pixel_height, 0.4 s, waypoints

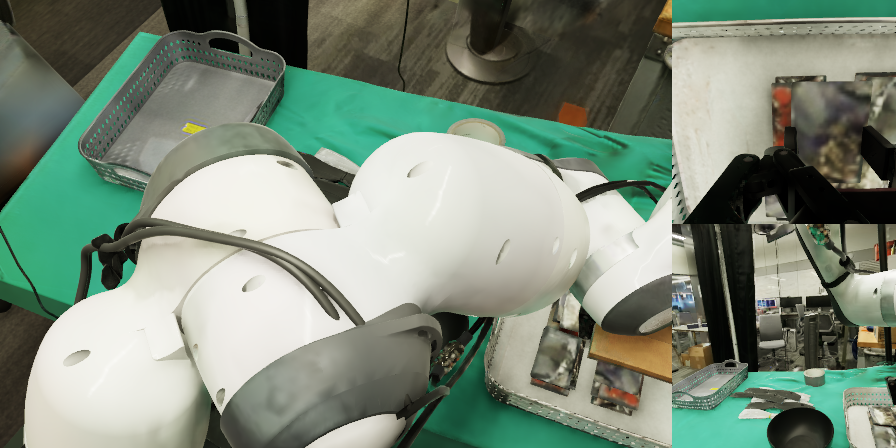R 361 839 361, 7 100 -4, -92 8 38, 47. Camera 961, 0 83 56, 100 0 0

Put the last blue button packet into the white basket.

R628366066502498502488
